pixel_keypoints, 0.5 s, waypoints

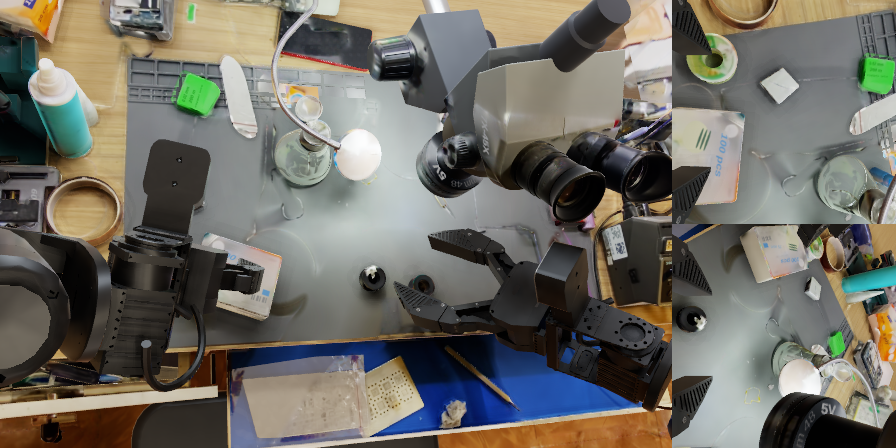R 98 50 697, -75 -27 61, 58 -71 40, 76. L -163 41 647, -14 -2 99, 96 23 15, 98. Camera 719, 26 -27 -93

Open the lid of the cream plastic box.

R578629571468653501501524512 L385605539448610527345565539
